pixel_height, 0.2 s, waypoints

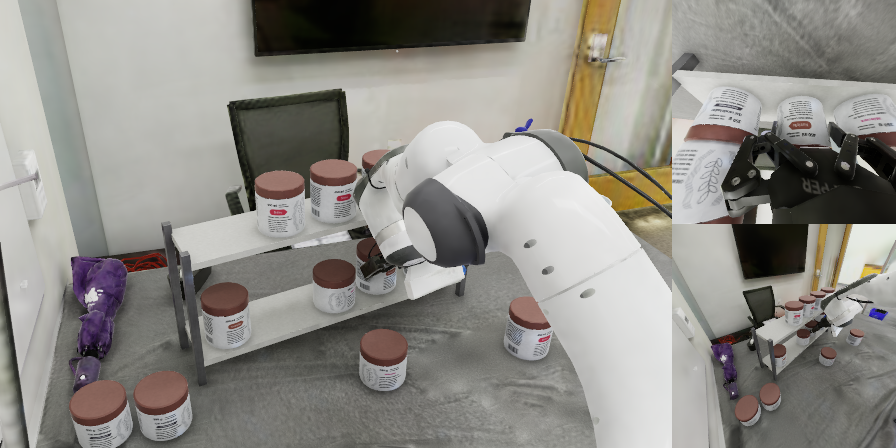R 106 735 1130, -32 76 56, -86 1 -51, 87. Camera 843, 0 48 88, 100 0 0

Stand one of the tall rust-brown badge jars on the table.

R381271108499499501460
